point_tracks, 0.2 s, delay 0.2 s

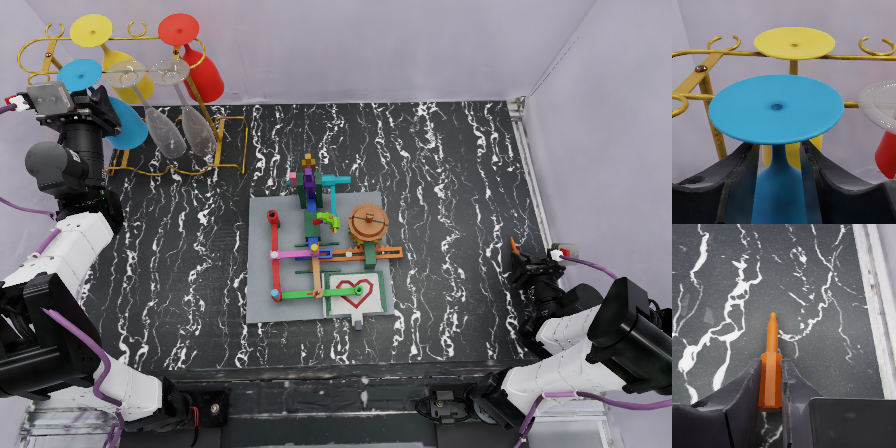R 435 74 858, -3 -80 60, 100 -2 3, 14. L -449 -244 661, -14 -98 10, 99 -13 8, 31. Camera 839, 1 -37 -93
0: (537.8, 302.0, 0.786)
1: (512.0, 255.2, 0.857)
2: (526.3, 254.9, 0.858)
10: (95.5, 154.1, 0.648)
11: (105.1, 89.3, 0.663)
12: (76.3, 92.2, 0.659)

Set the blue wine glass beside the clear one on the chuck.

0: (537.8, 302.1, 0.785)
1: (515.1, 255.2, 0.857)
2: (523.4, 255.1, 0.858)
10: (93.1, 157.7, 0.641)
11: (93.6, 93.0, 0.654)
12: (82.1, 94.2, 0.652)
